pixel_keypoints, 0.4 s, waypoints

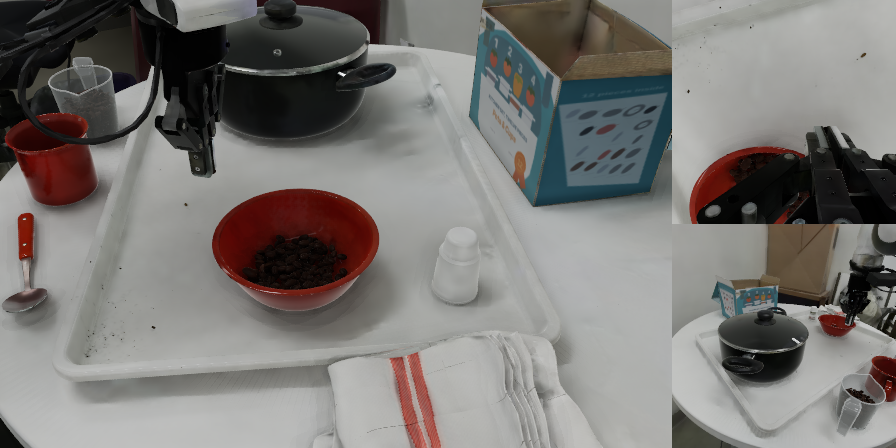R -135 -62 632, -2 78 63, 18 -62 77, 7. Camera 442, 0 -79 -62

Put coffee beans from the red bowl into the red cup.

R202166590231337583237324573
